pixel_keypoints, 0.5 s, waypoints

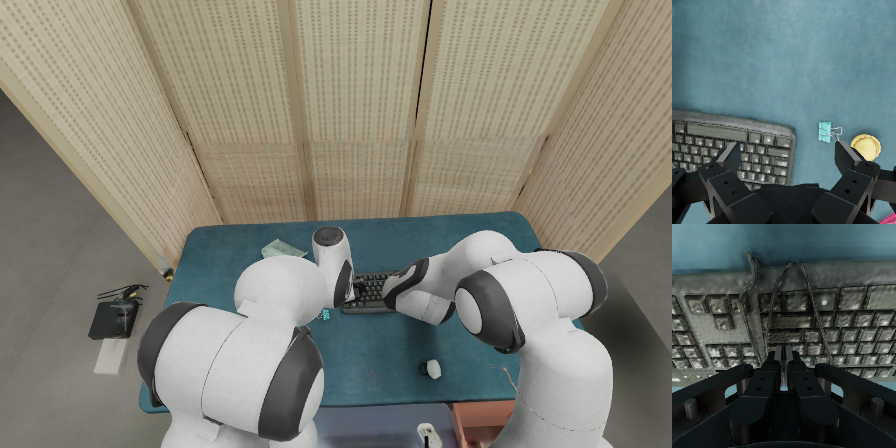R 280 207 1167, 1 30 95, -100 4 -1, 1. L 21 227 1033, 12 61 78, -98 20 -1, 85. Camera 1077, -3 -66 -75

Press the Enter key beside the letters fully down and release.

R591587510583595509580595509 L503584500489618500525608500
